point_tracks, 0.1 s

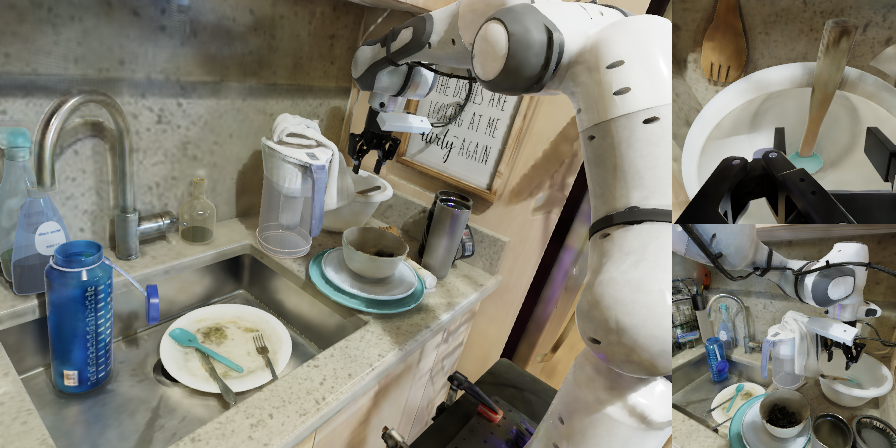R 80 -140 1103, -23 84 49, -88 4 -47, 61. Camera 665, 17 -90 -41
0: (379.2, 126.9, 1.044)
1: (379.3, 170.9, 1.123)
2: (353.2, 170.3, 1.084)

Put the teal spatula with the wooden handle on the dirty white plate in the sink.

0: (366.1, 137.4, 1.091)
1: (368.3, 180.1, 1.162)
2: (344.1, 180.0, 1.127)
